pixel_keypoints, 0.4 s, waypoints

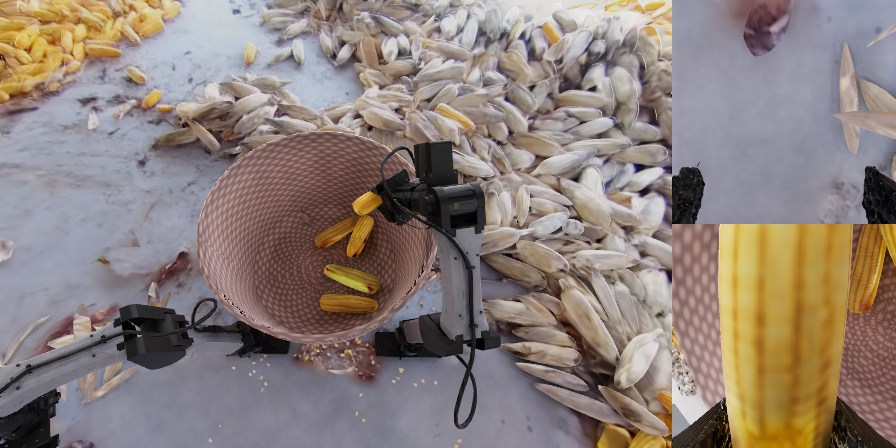R 97 -62 669, -46 -10 88, 40 86 31, 42. L -593 416 599, -23 61 76, -48 -75 46, 78. Camera 954, -2 -51 -86

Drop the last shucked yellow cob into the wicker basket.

R577455488538443494542454477 L182789500217763498218833503
